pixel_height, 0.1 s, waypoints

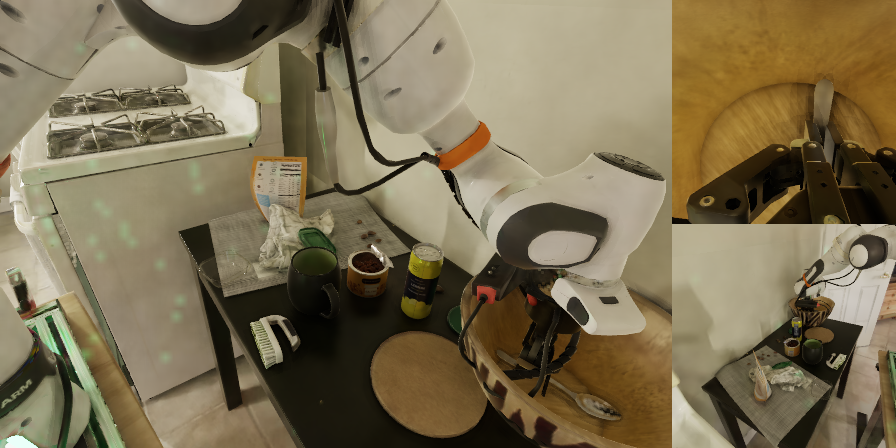R 321 479 355, 0 100 0, 65 0 76, 10. Camera 512, 2 53 85, 100 -4 0

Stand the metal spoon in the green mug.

R533347078500500500490
